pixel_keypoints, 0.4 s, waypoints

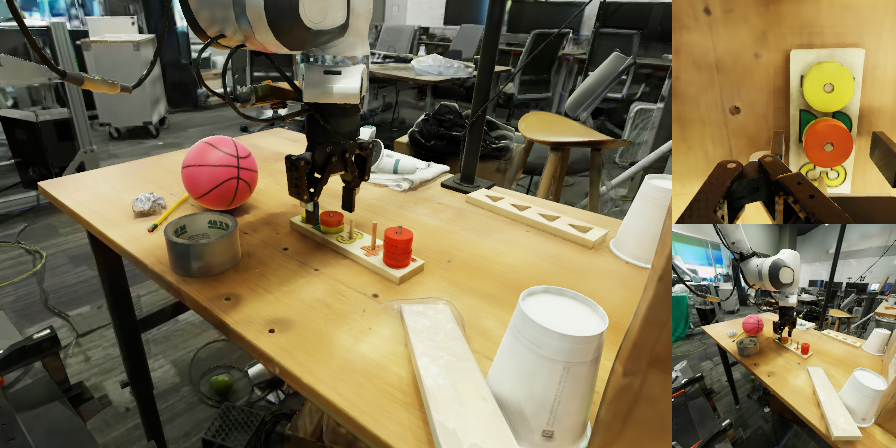R -8 -15 636, -3 90 44, 73 -28 63, 62. Camera 305, 2 -90 -44

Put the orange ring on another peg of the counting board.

R498360498473496495517472500
